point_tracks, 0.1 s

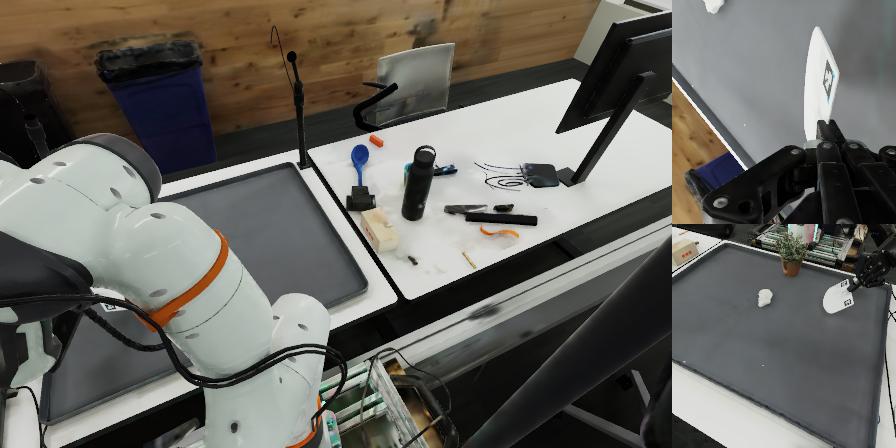R -578 180 874, 20 -6 98, -50 85 15, 2. Camera 879, 1 -67 -74
0: (46.6, 314.1, 0.756)
1: (97.2, 295.3, 0.872)
2: (93.7, 302.7, 0.875)

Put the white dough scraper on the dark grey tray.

0: (59.5, 292.3, 0.808)
1: (107.9, 275.6, 0.921)
2: (105.1, 281.9, 0.925)
